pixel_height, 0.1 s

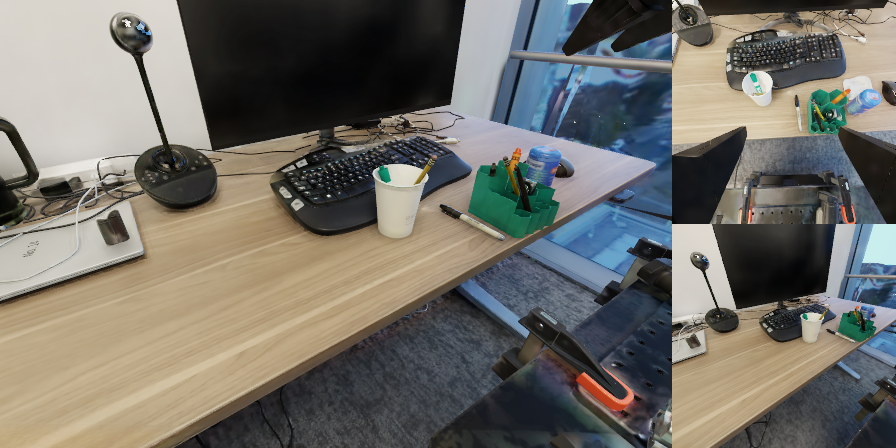R 269 28 378, -32 77 55, 88 2 48, 86. Camera 329, -1 54 84, 100 2 0

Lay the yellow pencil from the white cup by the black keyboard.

R537068275493502497500
